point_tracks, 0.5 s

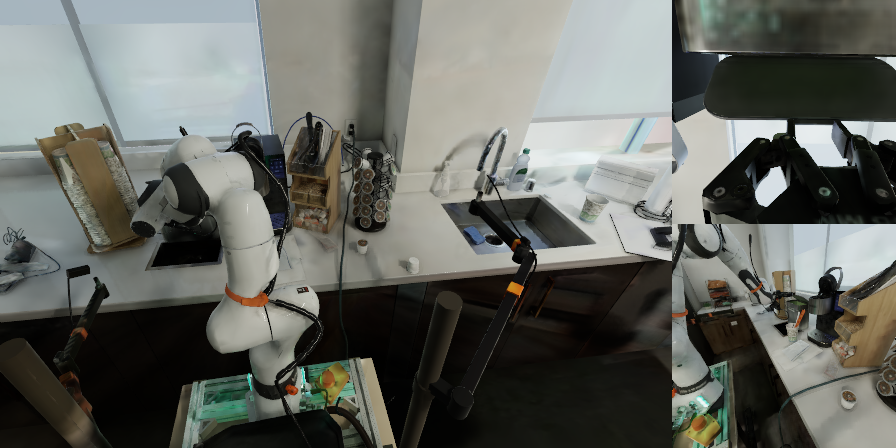R -616 -168 1280, -13 -55 82, -99 7 -11, 44. Camera 915, 0 -80 -59
0: (164.6, 194.9, 1.181)
1: (182.5, 179.3, 1.284)
2: (164.9, 180.2, 1.277)

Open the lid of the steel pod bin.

0: (164.7, 195.0, 1.180)
1: (181.1, 179.3, 1.282)
2: (166.4, 180.2, 1.276)
